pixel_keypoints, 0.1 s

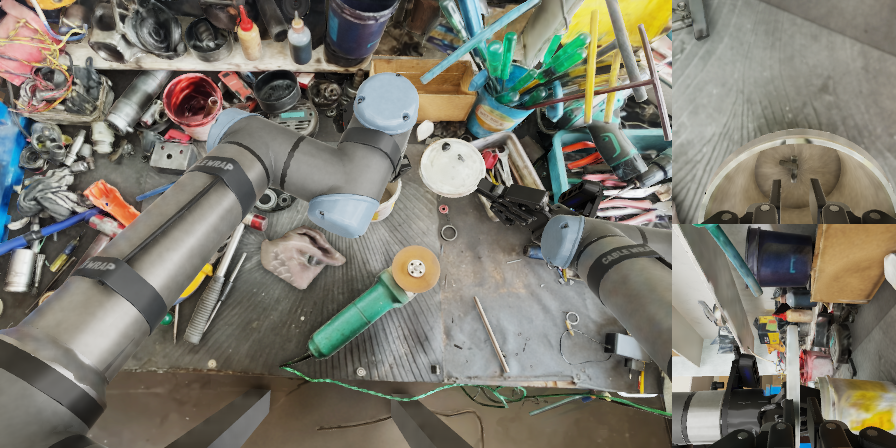R 257 -64 687, -84 -52 14, 0 26 96, 13. L 67 -69 763, 2 24 97, 94 -33 6, 23. Camera 793, 0 -26 -97

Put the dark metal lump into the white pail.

R710499500649442509645448491 L557370371562409394536426391
